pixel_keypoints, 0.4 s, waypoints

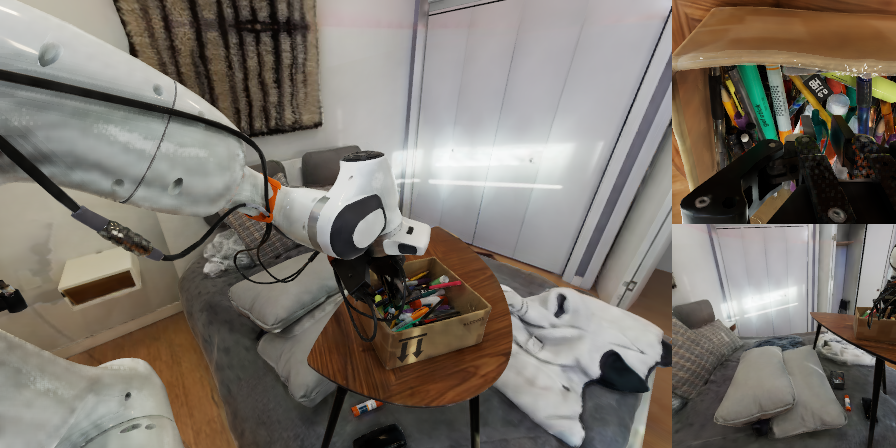R 131 172 598, 26 82 52, -32 -43 84, 14. Camera 519, -2 -89 -45

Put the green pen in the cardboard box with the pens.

R549558516561622522557613502
